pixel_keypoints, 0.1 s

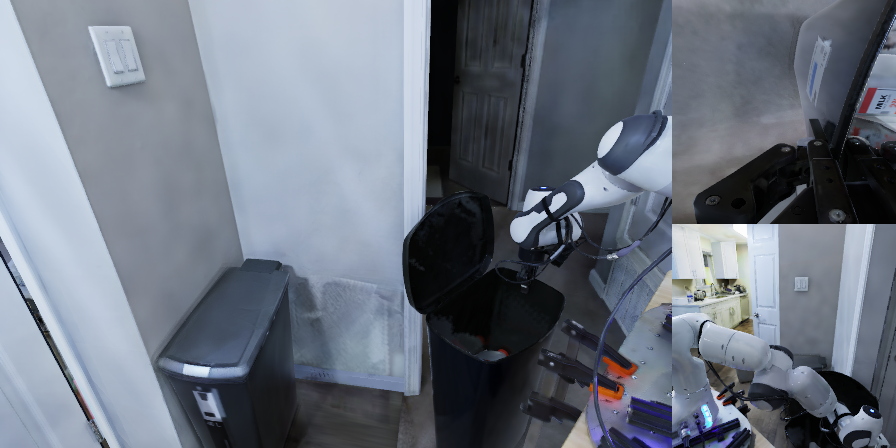R 612 208 1234, 7 90 43, -71 35 -61, 8. Camera 491, -8 -90 -44

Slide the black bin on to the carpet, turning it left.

R694546500690592498687596502
